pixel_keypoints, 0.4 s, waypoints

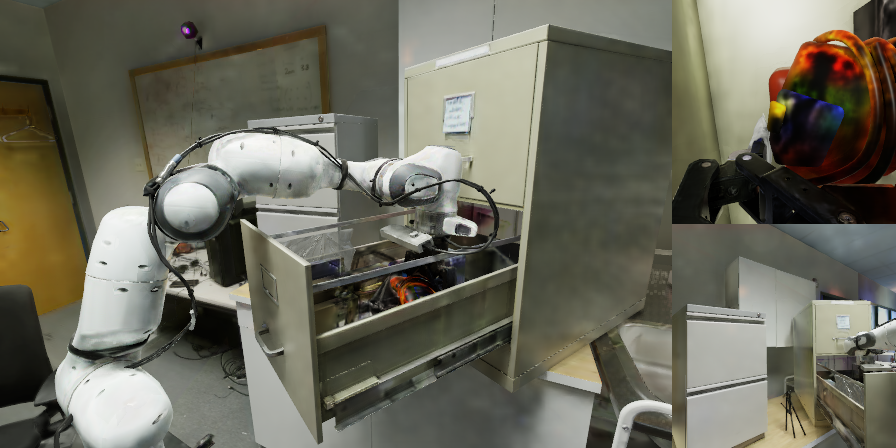R 201 189 753, -5 98 20, -41 -21 89, 80. Camera 590, -5 -97 -24

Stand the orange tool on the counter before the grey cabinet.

R592548499596631524578614477
